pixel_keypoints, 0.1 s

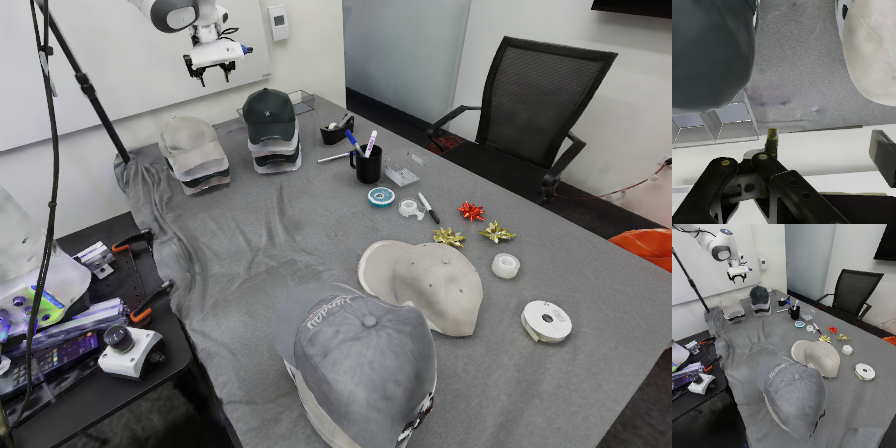R -379 -447 1039, -16 40 90, -90 31 -30, 70. Camera 617, -6 -74 -67

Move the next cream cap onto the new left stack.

R345257486366303487340313483
